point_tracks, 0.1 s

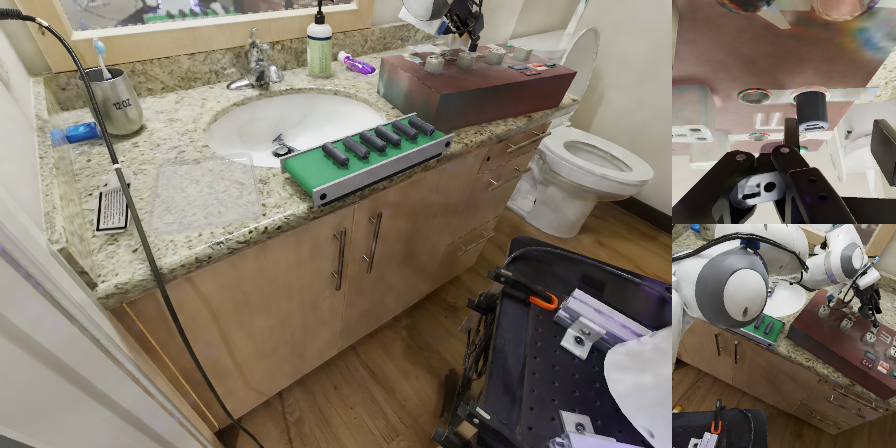R 337 -480 830, 60 25 76, -46 -68 58, 47. Camera 354, 4 -71 -70
0: (453.1, -0.9, 0.738)
1: (477.5, 40.1, 0.811)
2: (459.5, 31.0, 0.849)

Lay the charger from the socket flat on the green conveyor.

0: (458.1, 8.2, 0.749)
1: (482.1, 48.1, 0.820)
2: (463.0, 40.5, 0.860)
